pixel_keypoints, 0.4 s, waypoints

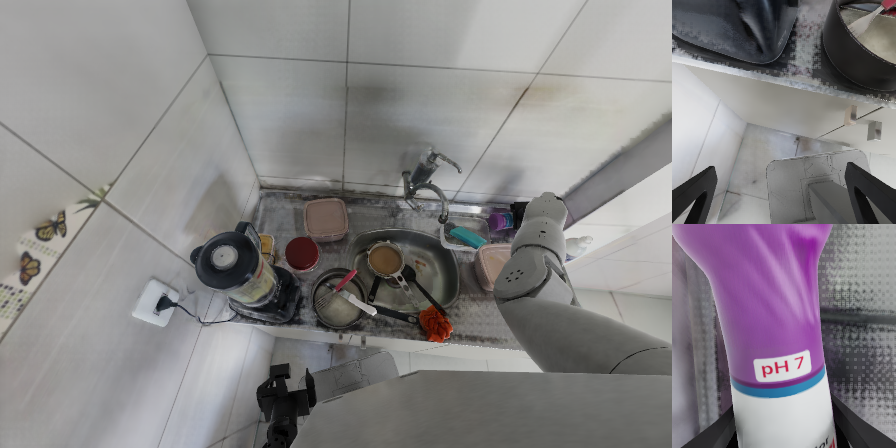R 706 -15 998, 23 18 96, -3 98 -18, 54. L -121 401 668, -7 -18 98, 99 -12 5, 89. Base. Head -15 60. Camera 1035, 0 -49 -87

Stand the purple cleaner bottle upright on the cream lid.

R703473445685479448686492454 L449790500475722500434731500 B500500500 E500501
